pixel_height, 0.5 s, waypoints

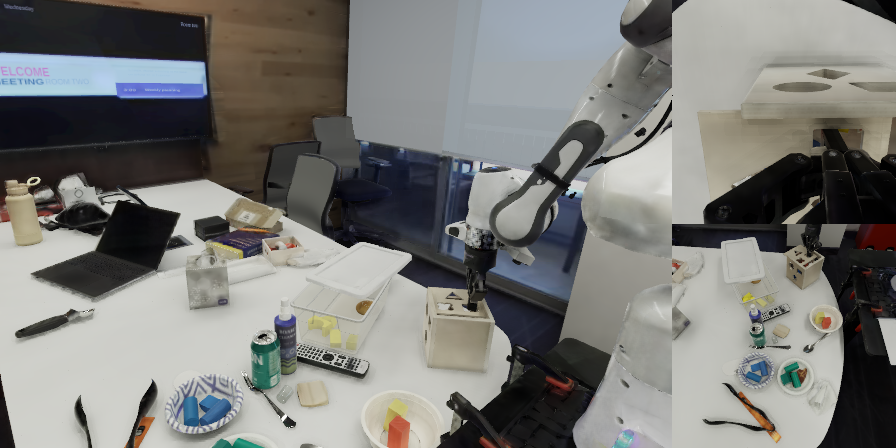R 349 515 876, 1 100 2, -14 2 -99, 0. Camera 649, 1 33 94, 100 -2 0

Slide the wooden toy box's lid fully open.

R470298147496499500500
